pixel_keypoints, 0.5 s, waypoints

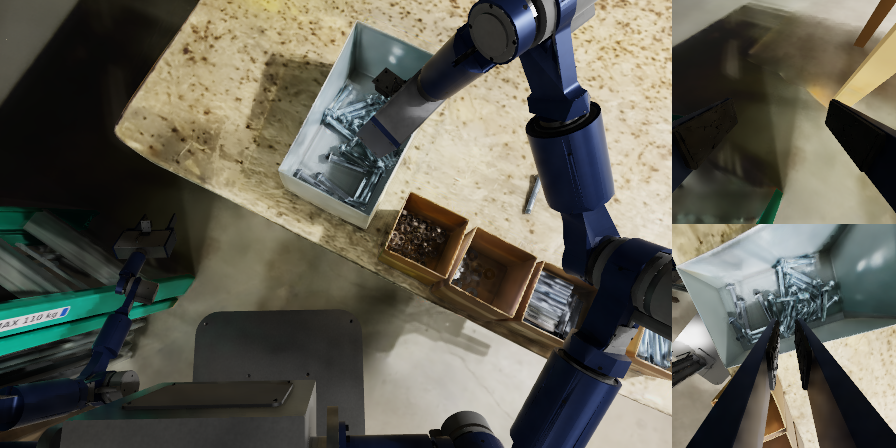R 81 -154 600, -14 -2 99, 70 -71 9, 13. L -577 -17 1294, -3 -59 81, 100 -2 2, 86. Base. Camera 735, 0 -22 -97

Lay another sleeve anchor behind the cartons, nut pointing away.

R509379729491436676504414687 L312526500
